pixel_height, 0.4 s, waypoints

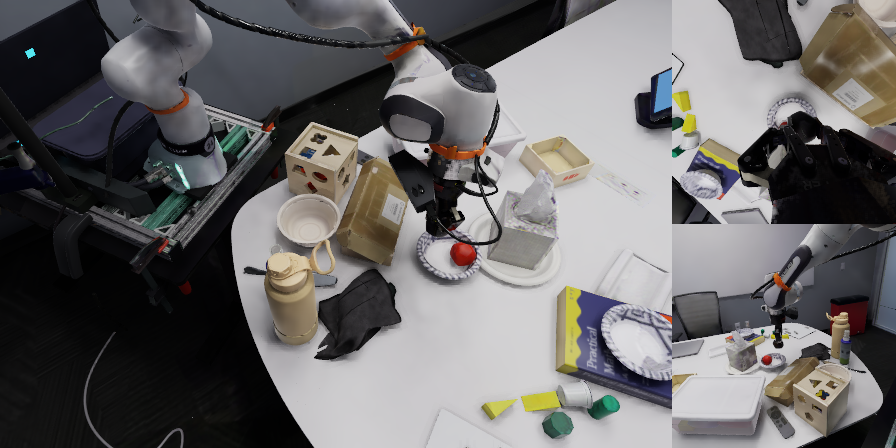R 213 689 541, 1 100 -2, -28 3 96, 41. Camera 834, 0 79 62, 100 0 0

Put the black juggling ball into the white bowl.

R394204177503501502460
